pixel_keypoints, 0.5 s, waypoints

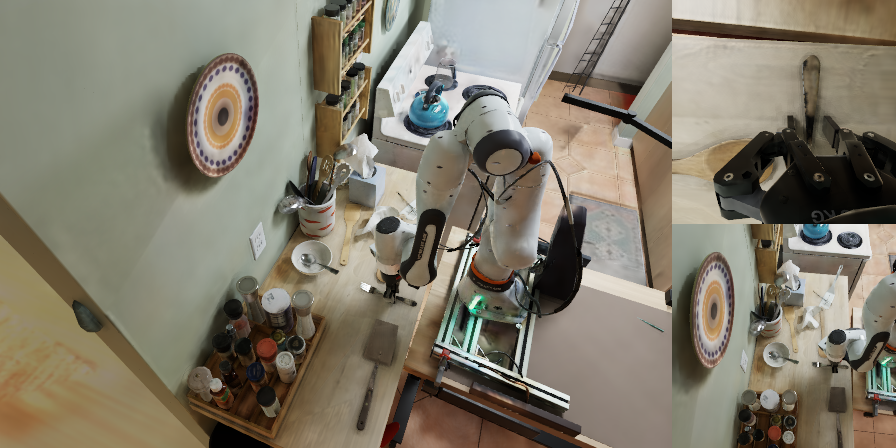R 196 241 1359, 16 69 70, -34 70 -62, 40. Camera 1193, 0 -66 -75

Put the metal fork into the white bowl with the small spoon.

R556574500558603491557610509
